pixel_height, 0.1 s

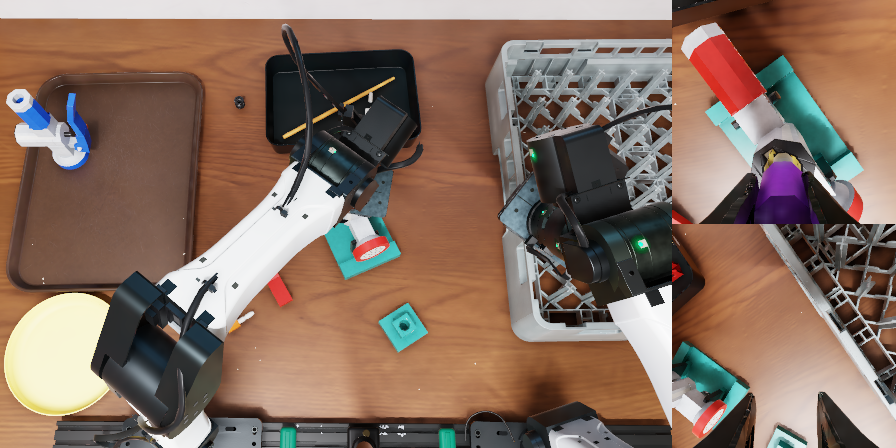R 236 646 245, 6 88 47, 81 23 -54, 28. L 23 749 318, 8 94 34, 98 -1 -19, 20. Camera 898, 0 94 34, 100 0 0

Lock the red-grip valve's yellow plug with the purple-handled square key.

R531212252500500500500 L354191146500531502489
